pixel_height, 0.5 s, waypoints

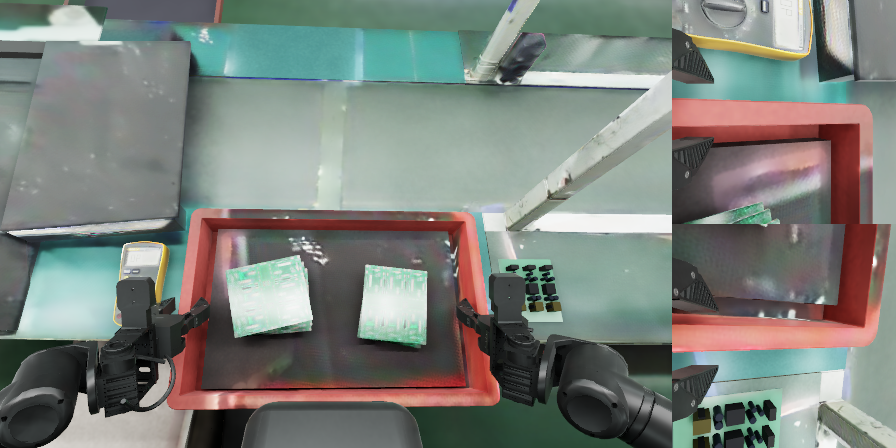R 351 800 117, 14 87 47, 99 -16 1, 51. L -264 799 113, -1 88 47, 100 1 1, 51. Camera 869, 5 94 35, 100 -5 0

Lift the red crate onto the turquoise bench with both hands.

R483304096500500501501 L184304098499501500501
